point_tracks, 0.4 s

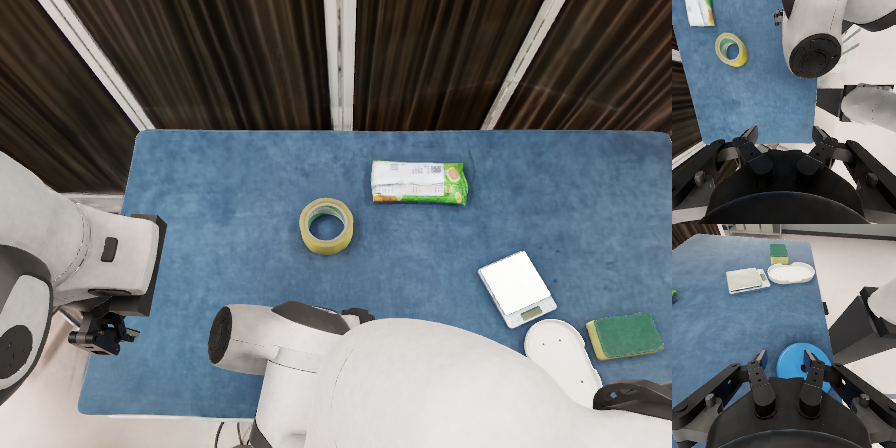R 81 226 762, 68 28 68, 3 91 -41, 57. L -243 88 542, 2 37 93, -4 93 -37, 85. Camera 849, -2 -36 -93
0: (335.3, 349.2, 0.681)
1: (381.3, 332.6, 0.778)
2: (384.7, 378.8, 0.746)
10: (84.2, 268.8, 0.431)
11: (128.5, 339.5, 0.523)
12: (146.3, 254.7, 0.561)

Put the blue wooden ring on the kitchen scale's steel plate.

0: (332.6, 350.3, 0.692)
1: (378.7, 335.6, 0.788)
2: (381.1, 381.4, 0.755)
